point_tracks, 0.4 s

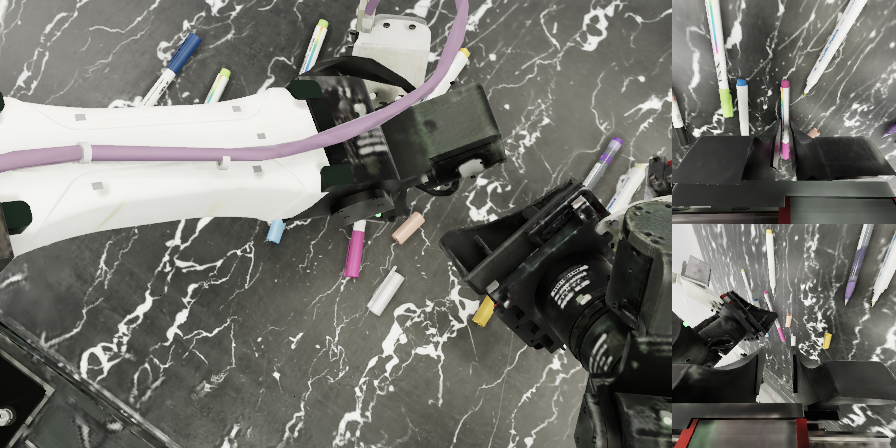R 109 21 666, -27 -50 82, 63 56 54, 38. L 25 -35 765, 8 -19 98, 99 14 -5, 9. Camera 760, -2 -19 -98
0: (554.2, 347.8, 0.567)
1: (457.7, 230.3, 0.650)
2: (498.6, 271.4, 0.681)
10: (357.6, 208.6, 0.648)
11: (381.1, 186.6, 0.764)
12: (348.2, 182.2, 0.766)

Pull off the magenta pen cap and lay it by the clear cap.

0: (553.8, 347.6, 0.568)
1: (457.6, 230.7, 0.651)
2: (498.3, 271.7, 0.683)
10: (350.1, 197.1, 0.606)
11: (371.8, 177.0, 0.723)
12: (347.9, 173.5, 0.724)
